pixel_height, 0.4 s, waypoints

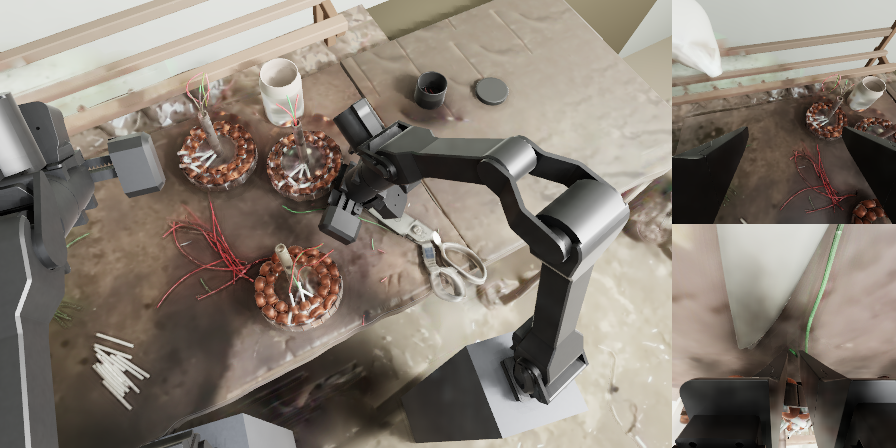R -6 755 398, -45 88 14, -32 -2 -95, 10. L -297 476 303, -22 63 74, 96 1 28, 86. Camera 763, 0 91 42, 100 0 0

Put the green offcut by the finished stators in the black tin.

R333200008500500500501 L084162287500500500500
